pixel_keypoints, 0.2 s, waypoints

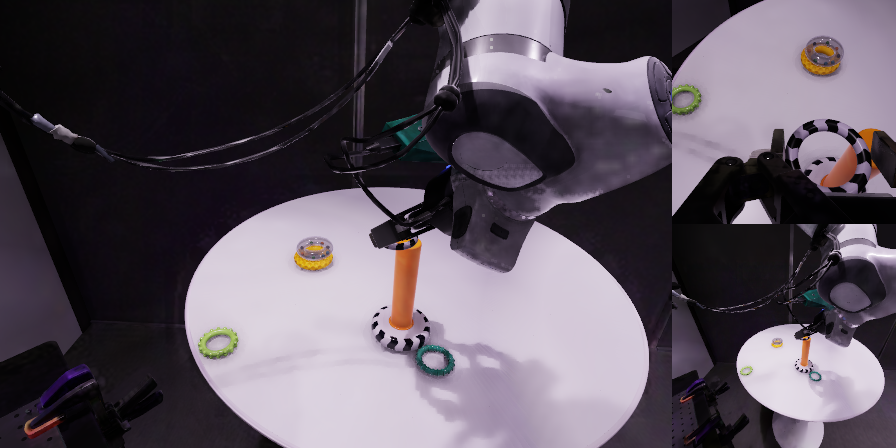R 82 10 572, -43 27 86, 81 -32 50, 61. Camera 525, 0 -87 -48

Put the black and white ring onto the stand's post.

R622452550550501551582483533
